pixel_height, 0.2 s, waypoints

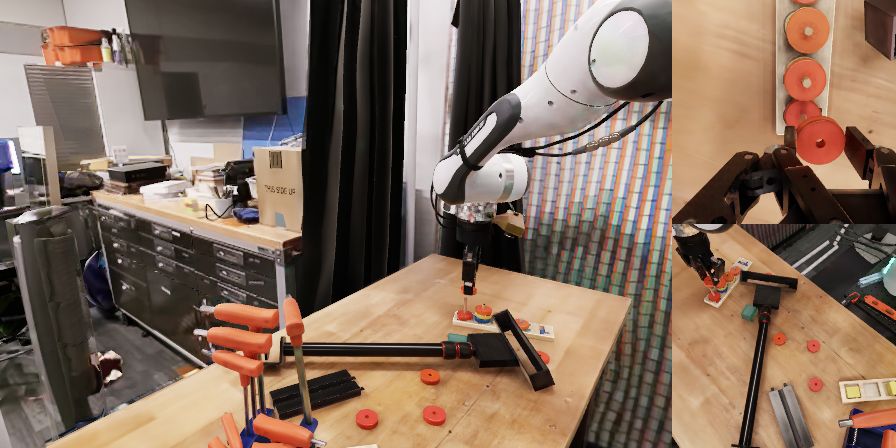R 304 380 857, 1 100 0, -39 0 -92, 35. Camera 475, -1 25 97, 100 2 0

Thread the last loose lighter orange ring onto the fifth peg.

R468288088500500501465
